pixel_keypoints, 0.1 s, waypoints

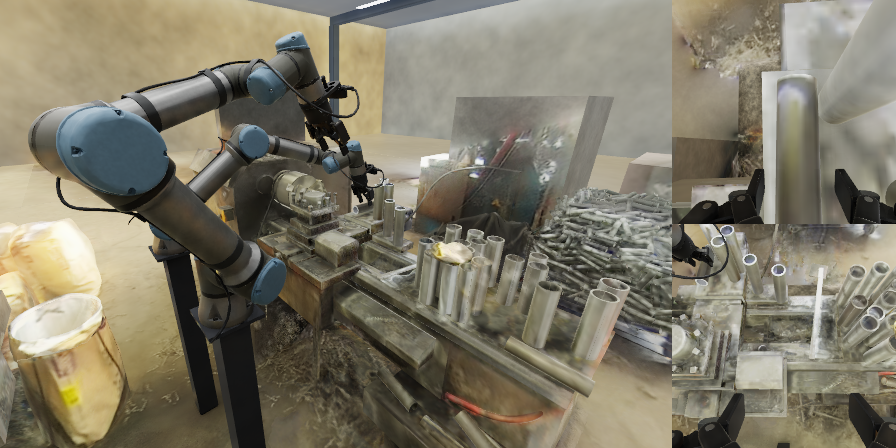R 0 -214 932, 37 69 63, 65 29 -70, 88. L 151 -107 1581, 27 80 54, 62 29 -73, 64. Camera 1496, 0 -93 -37

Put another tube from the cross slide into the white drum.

L524440503535474503524468503
